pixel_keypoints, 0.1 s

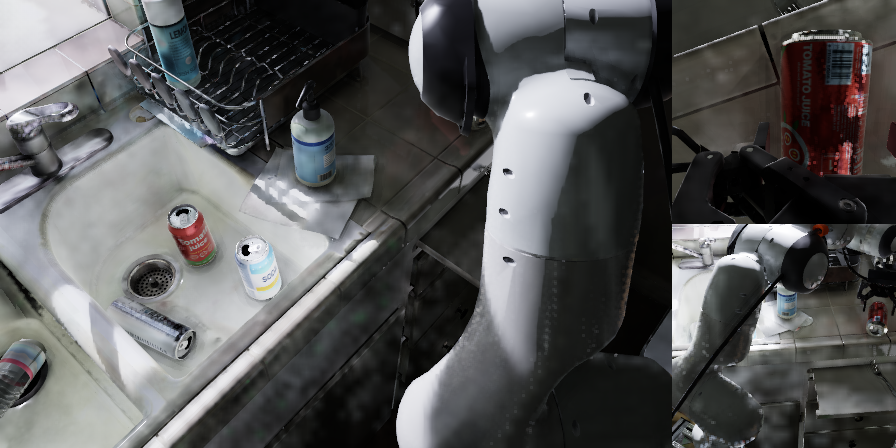R 225 -245 1038, 9 72 69, -87 39 -29, 87. Camera 711, -3 -63 -78

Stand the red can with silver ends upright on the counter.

R627220518647298516599326517
